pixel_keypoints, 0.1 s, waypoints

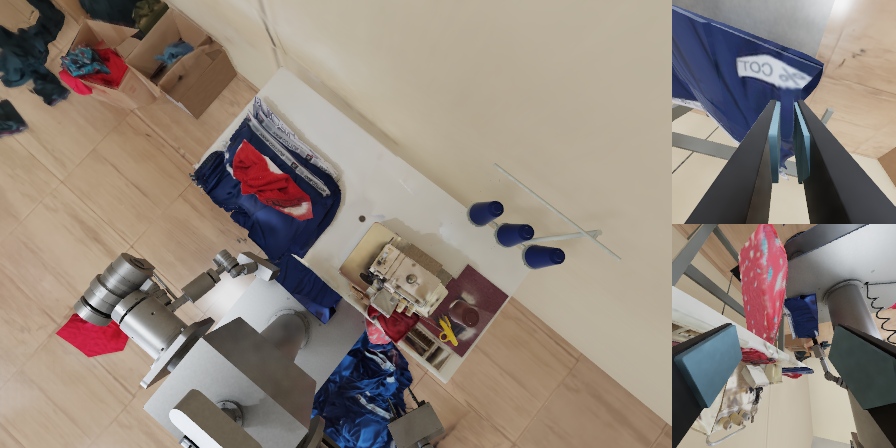R 216 582 1204, -31 -51 80, -89 46 -5, 70. L -282 165 1518, 22 0 98, -87 -45 19, 9. Camera 1308, 0 -11 -99

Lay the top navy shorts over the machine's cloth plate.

R585814486580749488554772488 L422563500432557499436559501
